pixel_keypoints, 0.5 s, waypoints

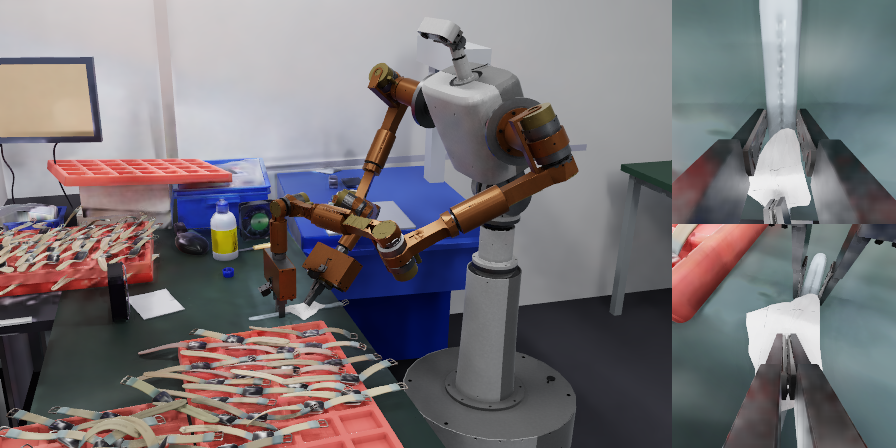R -71 202 1868, -55 82 -16, -62 -26 74, 0. L -146 227 1852, -1 94 34, -34 -32 88, 20. Camera 860, 0 -94 -34

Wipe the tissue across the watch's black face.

R496553509475611510470607510 L444566500443625498447633502
